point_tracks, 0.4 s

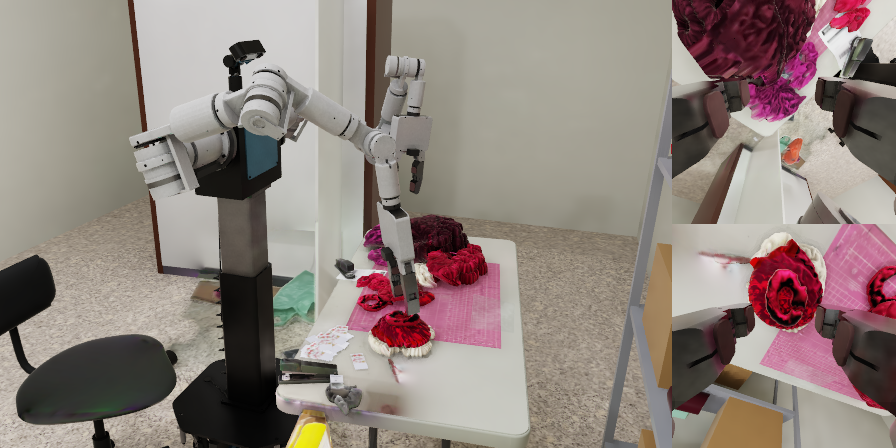R 193 215 1667, 17 92 37, -21 -33 92, 98. L 245 -122 2237, -10 94 32, -88 7 -47, 102. Camera 900, 0 -94 -34
0: (400.1, 262.8, 1.624)
1: (412.5, 311.2, 1.613)
2: (399.2, 292.1, 1.722)
10: (406.3, 159.7, 2.198)
11: (388.1, 191.8, 2.208)
12: (415.2, 190.6, 2.265)

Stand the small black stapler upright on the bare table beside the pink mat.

0: (400.8, 257.5, 1.618)
1: (413.4, 306.3, 1.606)
2: (399.6, 286.9, 1.718)
10: (406.4, 159.8, 2.198)
11: (388.1, 191.9, 2.208)
12: (415.2, 190.6, 2.266)
